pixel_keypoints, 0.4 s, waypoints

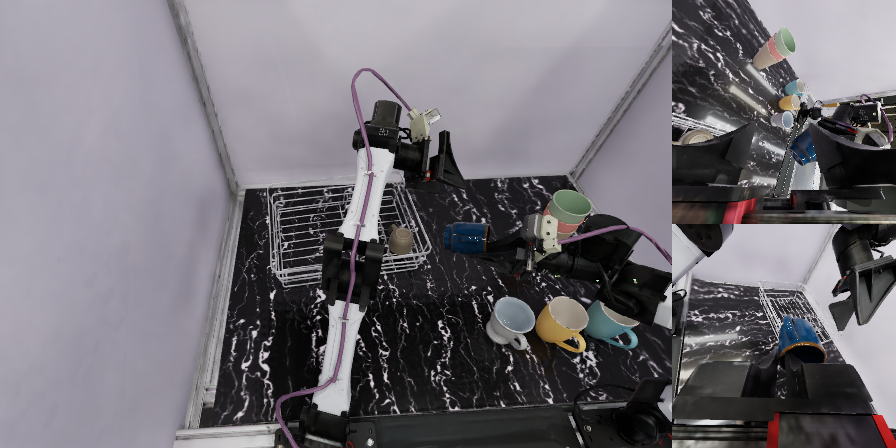R 277 55 696, -93 -17 33, 28 -90 33, 10. L 243 -88 780, 93 17 32, 33 -5 -94, 88. Camera 836, 0 -64 -77

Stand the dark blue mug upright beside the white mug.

R699572519638602550634587542 L553448565604488601576465577
